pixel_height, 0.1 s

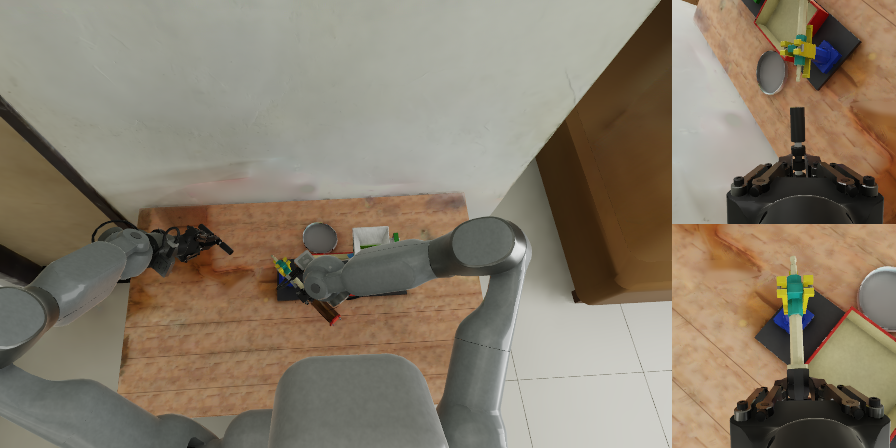R -74 1159 361, -20 96 19, 72 1 70, 25. L -318 1045 468, 42 78 45, -49 62 -61, 15. Camera 1272, 0 90 44, 100 0 0

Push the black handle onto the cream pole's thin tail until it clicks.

R308292113500500500475 L220238223503503500485
